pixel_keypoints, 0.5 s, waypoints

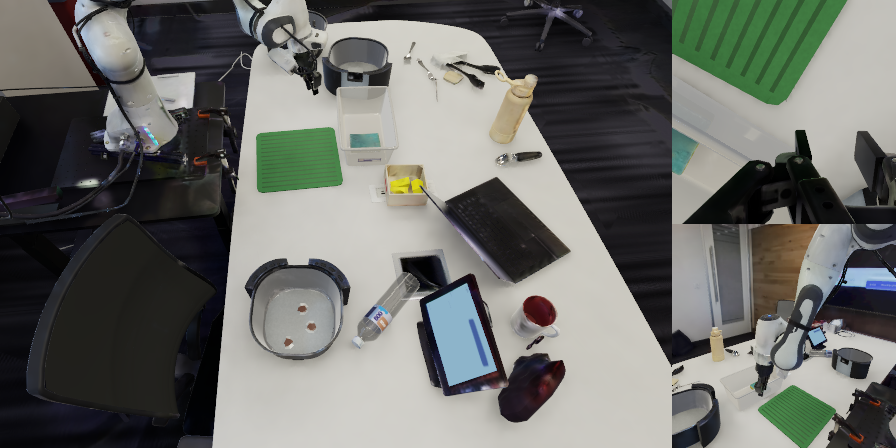R -83 -477 1455, 16 56 81, -57 -62 54, 35. Camera 1120, 0 -55 -83

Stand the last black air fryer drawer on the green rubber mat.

R453315402462370406464349413
